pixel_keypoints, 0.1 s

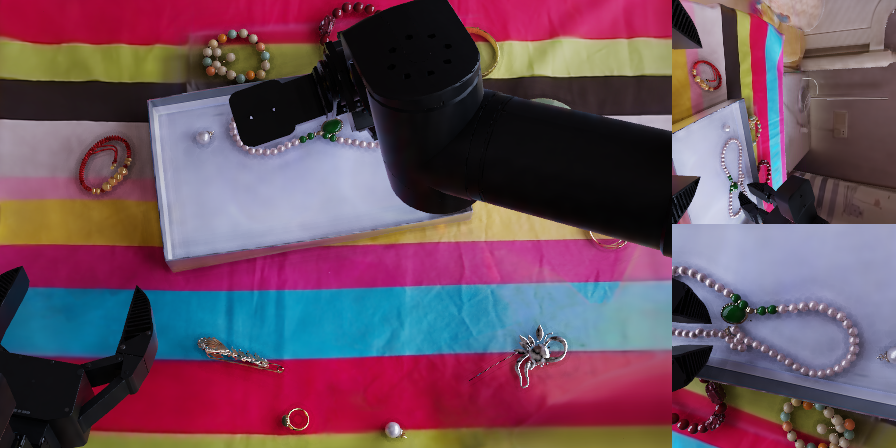R 23 -129 927, -5 0 100, -34 -94 -2, 18. L -205 39 745, 18 -79 59, 98 16 -8, 94. Camera 851, -1 -34 -94

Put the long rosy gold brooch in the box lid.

R533287492530343493516285493
